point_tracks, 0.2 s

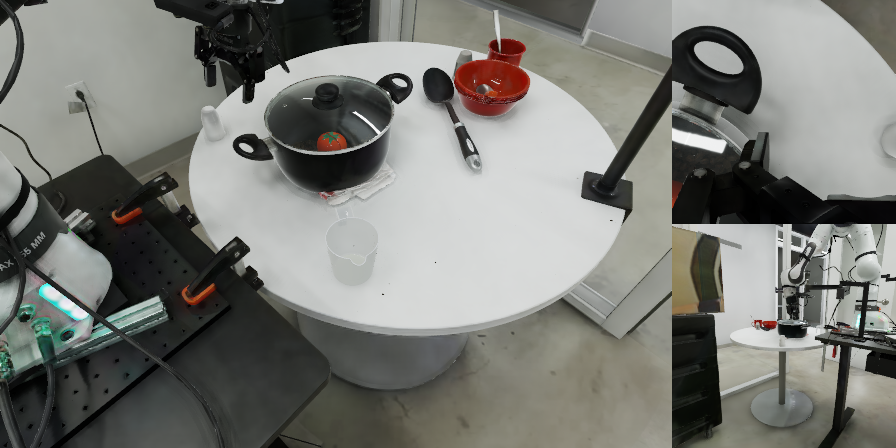R -198 -240 774, -16 77 62, -83 -44 34, 88. Camera 582, -4 -65 -76
0: (229.0, 26.0, 0.700)
1: (251.2, 104.8, 0.756)
2: (208.2, 85.3, 0.793)

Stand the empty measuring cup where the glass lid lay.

0: (235.8, 27.8, 0.666)
1: (264.6, 108.1, 0.727)
2: (214.4, 91.7, 0.757)
